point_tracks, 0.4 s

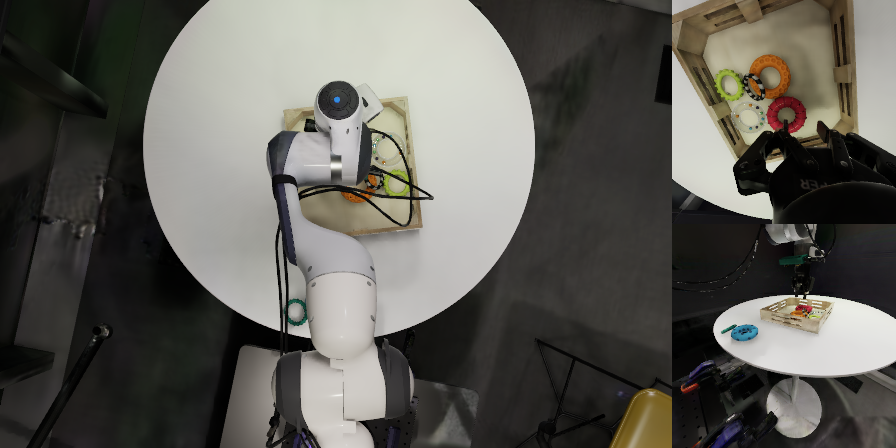R 3 -185 1409, -1 8 100, -98 -18 0, 54. Camera 1479, 0 -6 -100
0: (338.4, 127.9, 1.289)
1: (353.9, 143.2, 1.409)
2: (320.9, 137.1, 1.409)

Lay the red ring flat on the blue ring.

0: (338.0, 123.3, 1.286)
1: (354.4, 138.6, 1.405)
2: (321.1, 132.2, 1.406)
